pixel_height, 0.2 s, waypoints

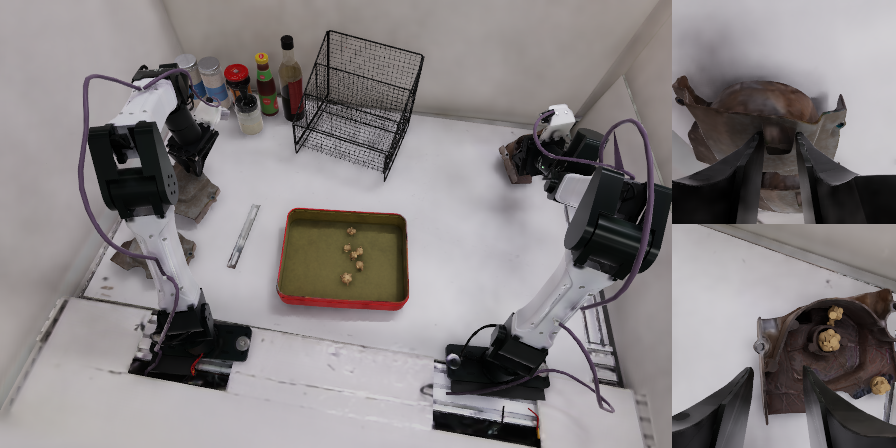R 476 726 629, -13 39 91, 98 -10 18, 40. L -330 742 587, 6 99 13, 90 0 -45, 24. Camera 826, 1 86 50, 100 -2 0

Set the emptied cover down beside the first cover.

R521157089497498500499 L196175069492501502476
